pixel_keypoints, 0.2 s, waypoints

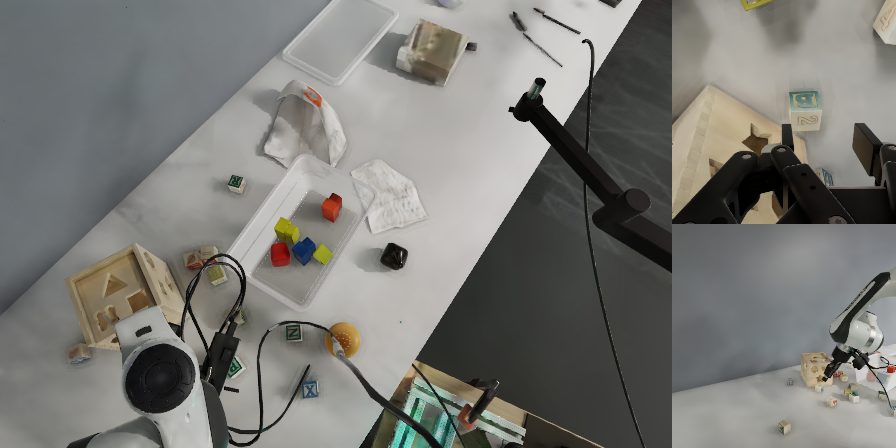R -330 258 714, -42 27 87, -26 88 -40, 48. Camera 845, 0 -38 -93

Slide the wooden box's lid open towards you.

R327709513331675508318727515
